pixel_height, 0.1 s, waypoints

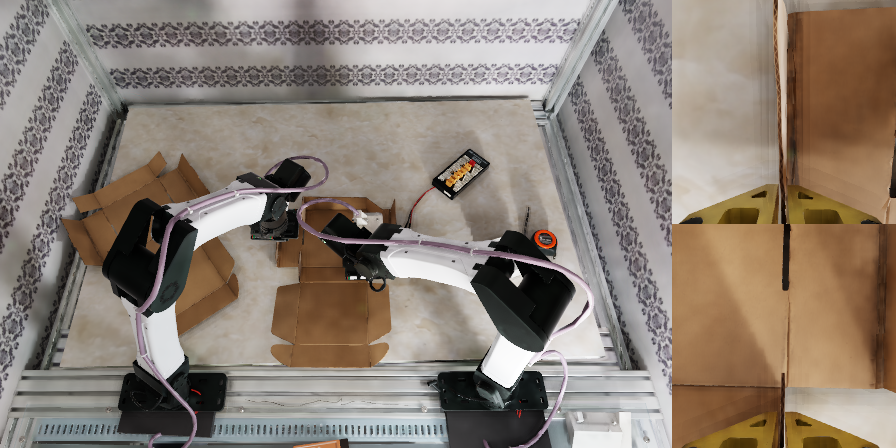R 52 911 433, 3 90 43, 100 -3 0, 1. L -145 922 513, -6 96 26, 100 7 -2, 1. Camera 966, -1 87 50, 100 2 0

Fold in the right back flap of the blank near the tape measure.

R367262048472500500499 L277233044500501501499
